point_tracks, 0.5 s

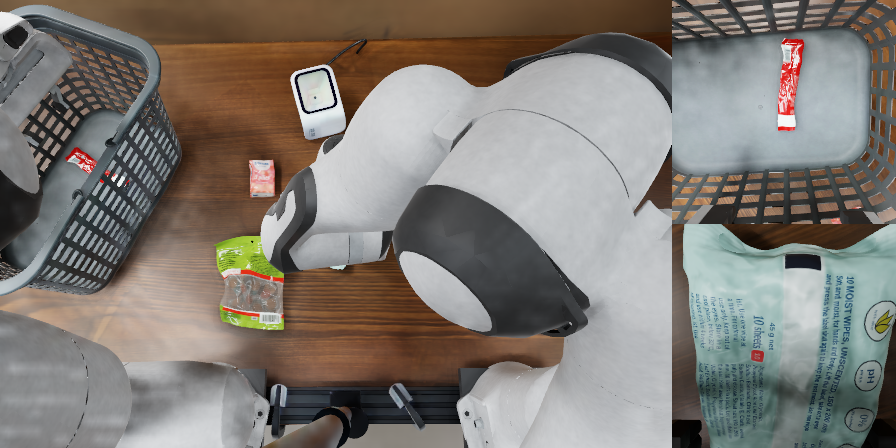R -7 41 911, -8 51 85, 94 33 -11, 78. L -448 -158 751, 25 42 87, 49 -83 26, 50. Camera 902, -2 -32 -95
0: (337.8, 211.5, 0.808)
1: (308.1, 236.9, 0.916)
2: (357.0, 254.6, 0.905)
10: (-23.2, 67.2, 0.646)
11: (60.8, 104.1, 0.760)
12: (31.6, 139.5, 0.742)

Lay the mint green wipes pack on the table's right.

0: (337.2, 209.5, 0.816)
1: (312.7, 237.1, 0.924)
2: (354.0, 251.6, 0.913)
10: (-24.2, 67.0, 0.645)
11: (60.2, 103.8, 0.759)
12: (30.6, 139.7, 0.740)
